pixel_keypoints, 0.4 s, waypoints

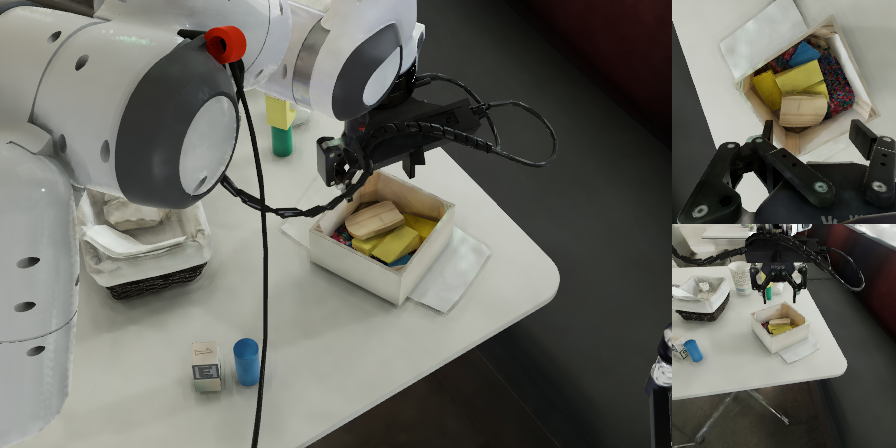R 51 -49 1395, 4 62 78, -91 35 -23, 80. Camera 1163, 0 -63 -78

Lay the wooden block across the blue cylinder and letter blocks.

R540416544578487541504531541
